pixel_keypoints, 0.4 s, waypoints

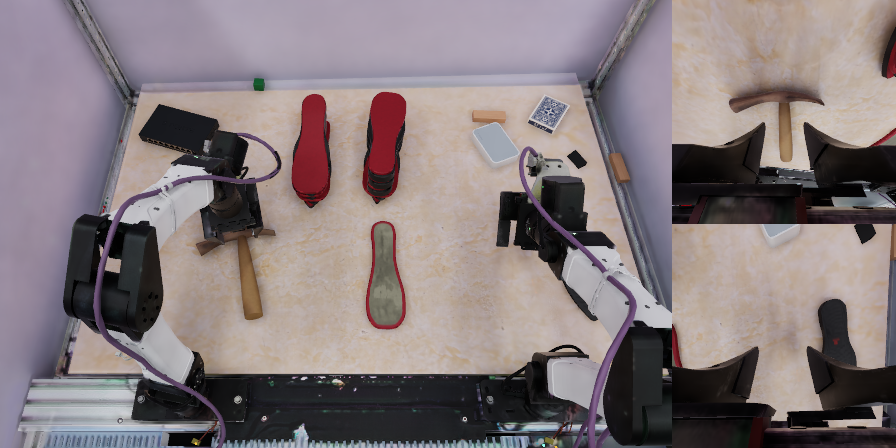R 360 12 980, 7 -25 97, 100 4 -6, 78. L -196 19 1017, -2 25 97, 98 -19 7, 61. Camera 956, -3 -49 -87

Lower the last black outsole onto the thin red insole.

R775532503713507497764497506 L392491500422508500384520500
